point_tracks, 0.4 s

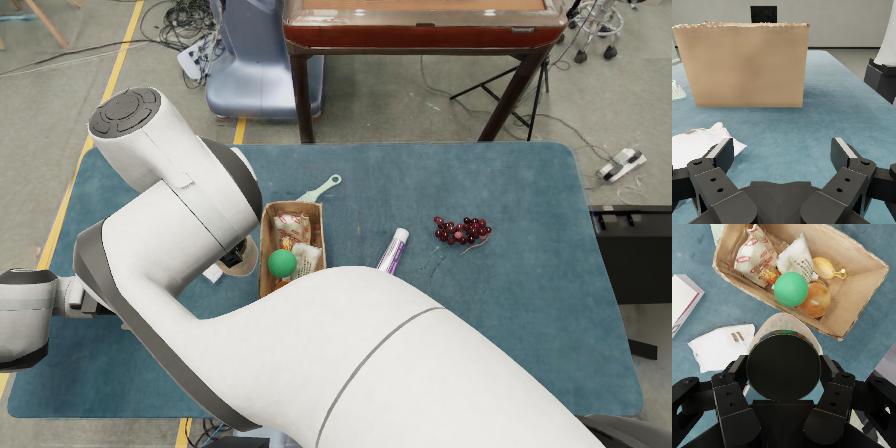R -191 30 632, 1 41 91, 51 78 -36, 61. L -361 170 821, 97 8 24, 3 91 -40, 85. Camera 889, 0 -40 -92
0: (202.6, 210.7, 0.522)
1: (217.2, 223.1, 0.646)
2: (236.1, 260.3, 0.617)
10: (117.4, 297.8, 0.792)
11: (172.9, 322.9, 0.800)
12: (179.8, 276.6, 0.842)

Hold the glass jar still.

0: (191.8, 233.5, 0.561)
1: (210.9, 249.5, 0.677)
2: (221.1, 266.9, 0.664)
10: (117.4, 297.8, 0.792)
11: (173.0, 322.9, 0.800)
12: (179.8, 276.6, 0.842)
